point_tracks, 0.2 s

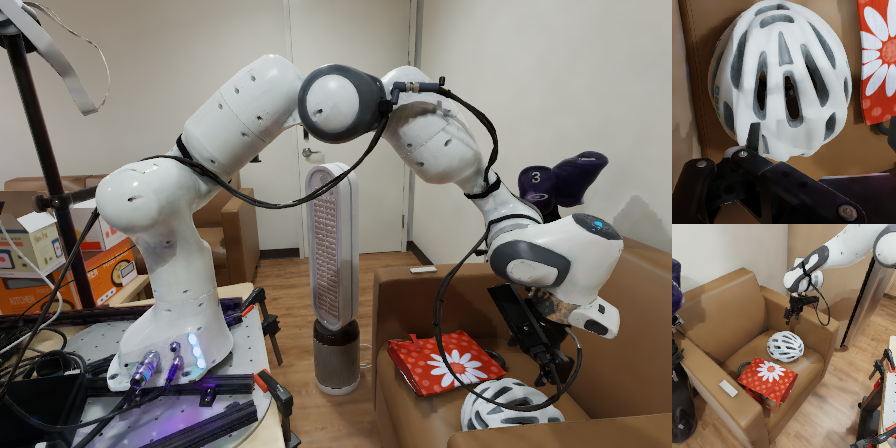R 392 292 678, -2 85 53, -11 -52 84, 88. Camera 523, -3 -95 -31
0: (545.6, 324.8, 0.615)
1: (541.6, 389.4, 0.633)
2: (510.4, 343.1, 0.724)

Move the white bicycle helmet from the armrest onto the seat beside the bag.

0: (545.6, 325.1, 0.614)
1: (541.8, 390.2, 0.630)
2: (510.7, 344.0, 0.721)
